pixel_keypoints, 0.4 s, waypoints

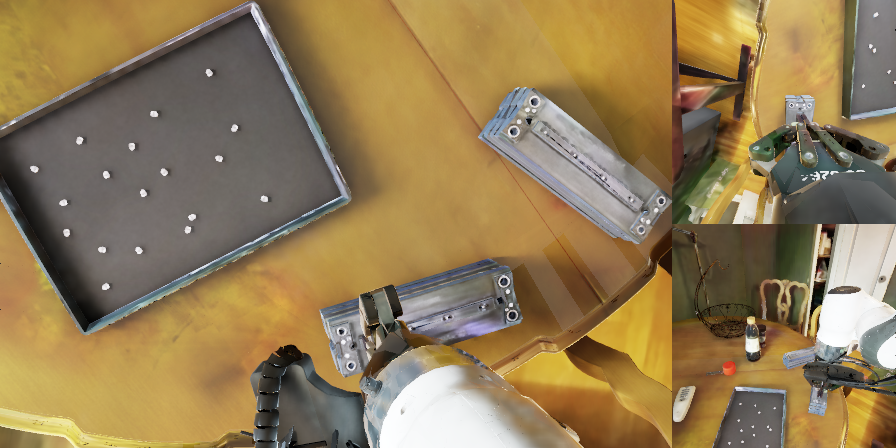R 35 101 637, -15 -9 98, -27 -95 -13, 5. Camera 681, 15 9 -98

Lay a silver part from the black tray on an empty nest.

R577747499545700499538666500
